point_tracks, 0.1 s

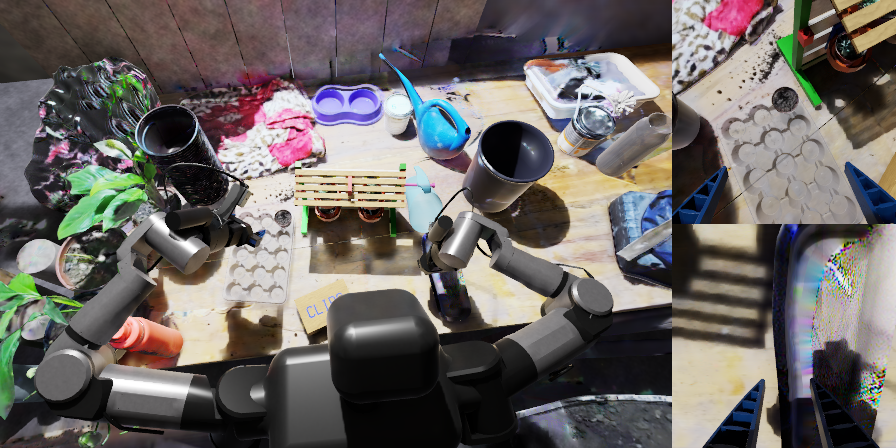R 289 141 1103, 0 38 93, 99 -13 5, 37. L -228 1 970, 28 -15 95, 88 43 -20, 90. Camera 1137, -2 -39 -92
0: (445.8, 260.5, 0.991)
1: (425.1, 273.6, 1.101)
2: (444.2, 270.9, 1.104)
10: (220.6, 232.3, 0.856)
11: (265.4, 233.9, 0.959)
12: (229.7, 215.5, 0.980)

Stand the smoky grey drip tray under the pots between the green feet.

0: (445.5, 265.5, 1.011)
1: (424.4, 277.3, 1.121)
2: (443.3, 274.3, 1.125)
10: (220.6, 232.4, 0.856)
11: (265.4, 233.9, 0.959)
12: (229.6, 215.5, 0.980)
